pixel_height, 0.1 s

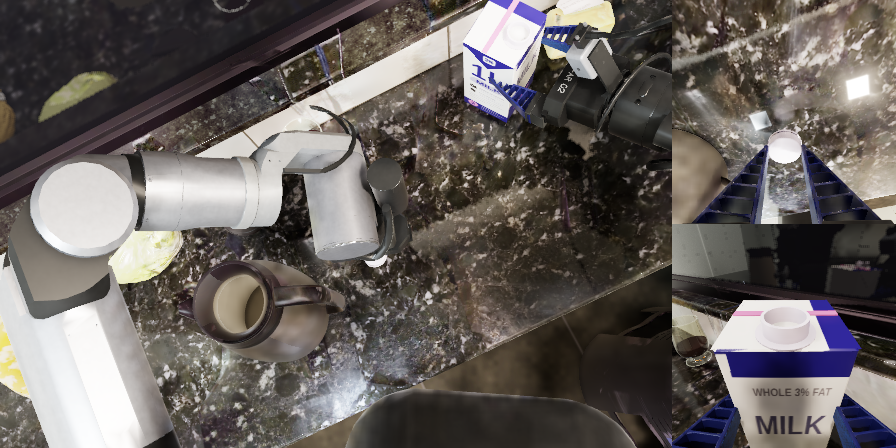R 77 849 400, -83 17 53, 54 0 84, 75. L -121 933 155, 0 100 -1, 99 0 13, 34. Camera 984, -18 96 20, 98 18 0

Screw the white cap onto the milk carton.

R502060146501500500490 L370239115501479499489
